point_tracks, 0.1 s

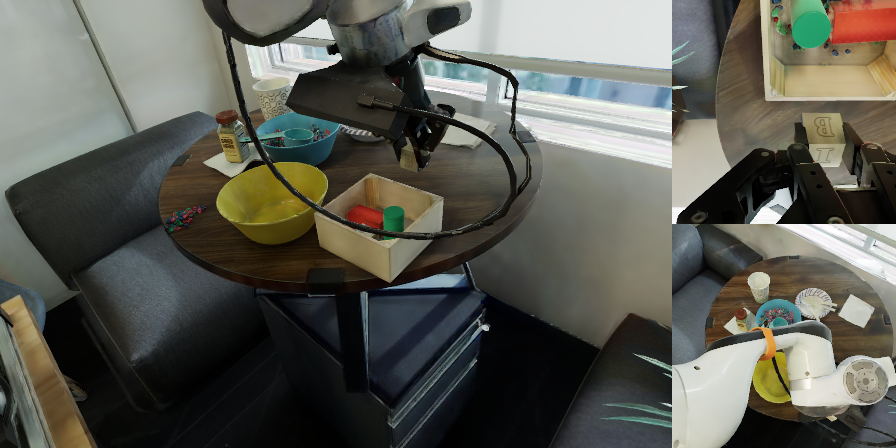R 105 -95 533, 35 55 76, -74 -34 58, 30. Camera 386, -12 -79 -61
0: (391.6, 81.7, 0.442)
1: (428.6, 158.6, 0.519)
2: (397.6, 149.9, 0.548)

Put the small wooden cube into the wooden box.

0: (333.0, 100.8, 0.447)
1: (368.0, 172.7, 0.532)
2: (356.7, 168.9, 0.544)
